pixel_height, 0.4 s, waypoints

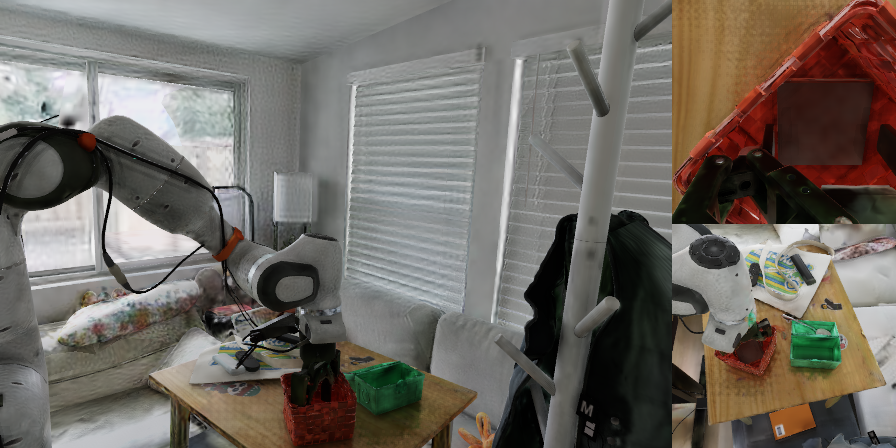R -19 482 795, 0 100 0, 49 0 87, 76. Camera 519, 1 14 99, 100 -4 0

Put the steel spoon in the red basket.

R316410037500500501508
